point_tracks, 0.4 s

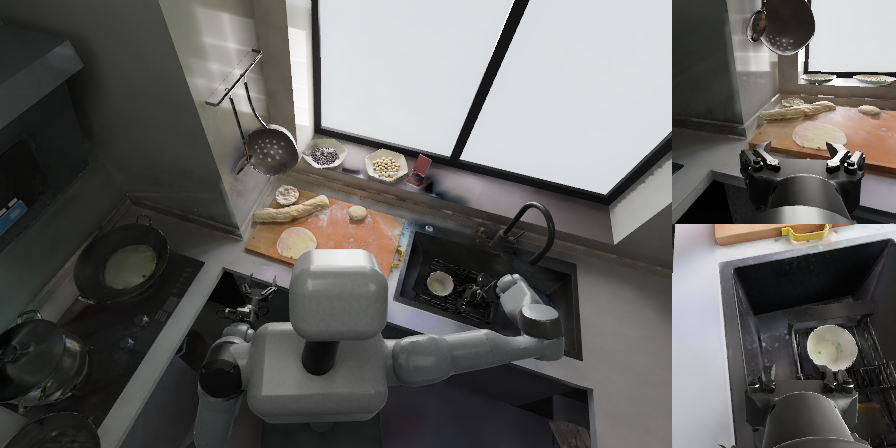R 498 314 1476, -39 31 87, 52 -70 48, 63. L -277 198 1340, 10 -61 78, 99 10 -5, 89. Camera 1377, 2 -56 -83
0: (474.4, 294.4, 1.372)
1: (450.2, 306.2, 1.456)
2: (457.2, 290.5, 1.496)
10: (254.9, 300.0, 1.246)
11: (277.8, 277.0, 1.337)
12: (249.8, 274.0, 1.343)

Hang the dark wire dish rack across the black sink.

0: (477.9, 296.0, 1.406)
1: (456.4, 307.1, 1.493)
2: (460.1, 295.8, 1.523)
